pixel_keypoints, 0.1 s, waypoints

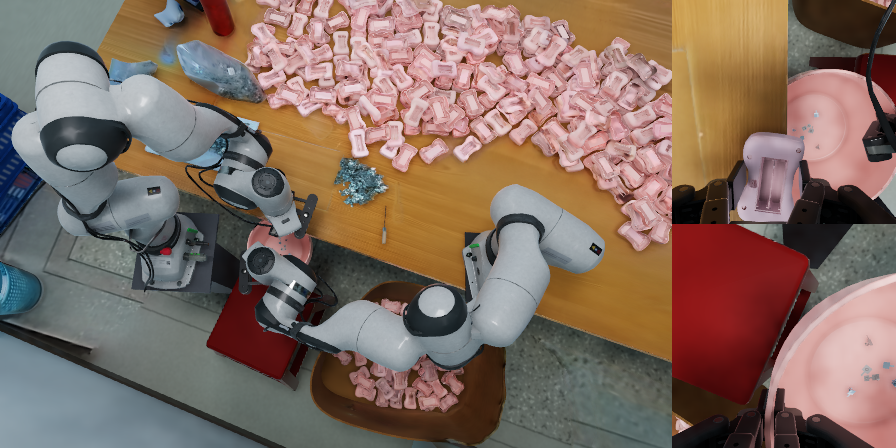R -177 171 1397, 0 24 97, 0 -97 24, 9. L -150 -11 1313, 0 23 97, -33 92 -22, 49. Camera 1293, 0 -24 -97

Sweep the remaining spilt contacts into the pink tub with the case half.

R439576499444587500444578499 L445479500446509501453481499
